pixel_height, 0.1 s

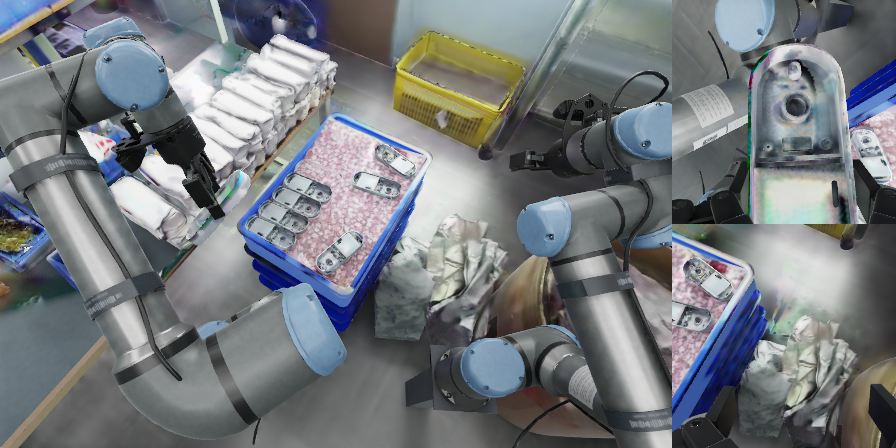R 437 622 489, 3 88 48, 100 1 -7, 87. L -216 593 372, 30 89 -35, -24 43 87, 66. Camera 1046, 1 87 49, 100 -1 0

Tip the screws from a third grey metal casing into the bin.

R534168424500500500501 L219204450499501501470
